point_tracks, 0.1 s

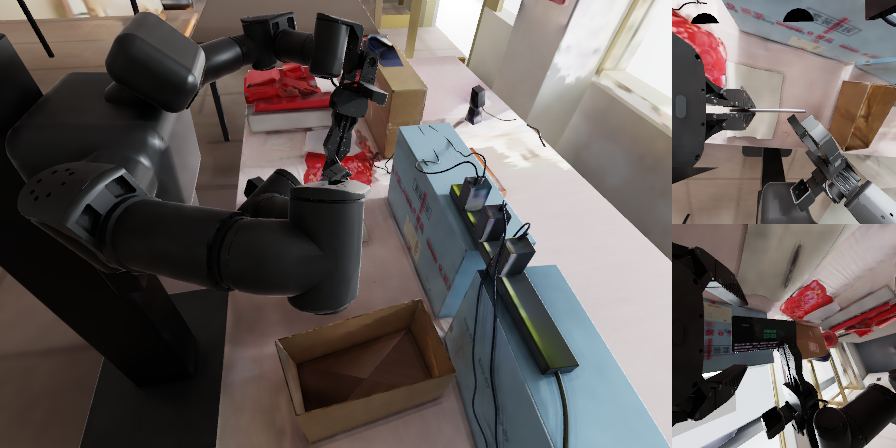R 15 -87 867, 55 -35 76, 36 -72 -59, 108. L -7 -170 923, -27 88 40, -88 -5 -47, 8. Camera 788, 0 -69 -72
0: (313.0, 203.8, 0.776)
1: (332.9, 208.1, 0.905)
2: (352.2, 167.7, 0.829)
10: (346.0, 113.2, 0.875)
11: (328.6, 158.4, 0.916)
12: (338.0, 159.9, 0.929)

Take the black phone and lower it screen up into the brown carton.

0: (313.1, 203.8, 0.776)
1: (332.9, 208.1, 0.905)
2: (352.3, 167.7, 0.829)
10: (345.9, 113.2, 0.869)
11: (330.0, 158.9, 0.913)
12: (336.8, 159.9, 0.923)
